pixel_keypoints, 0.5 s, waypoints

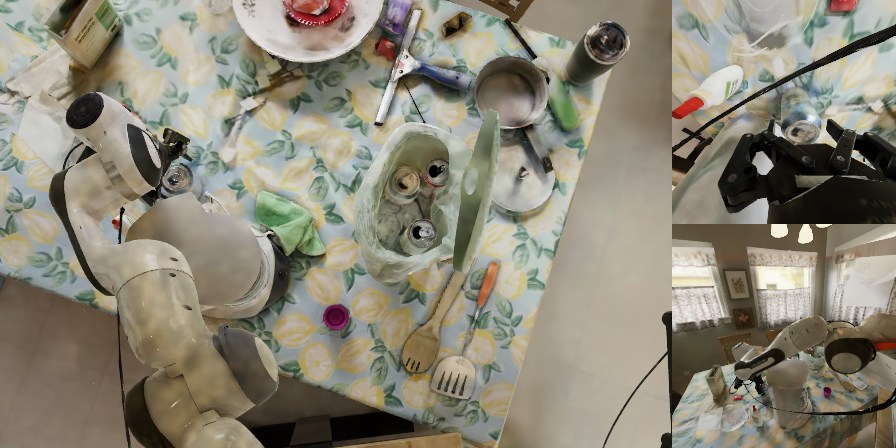R -320 -92 1469, 22 26 94, 47 -87 13, 88. Camera 1544, 1 -14 -99

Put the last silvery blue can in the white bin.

R315400500332457502352403499
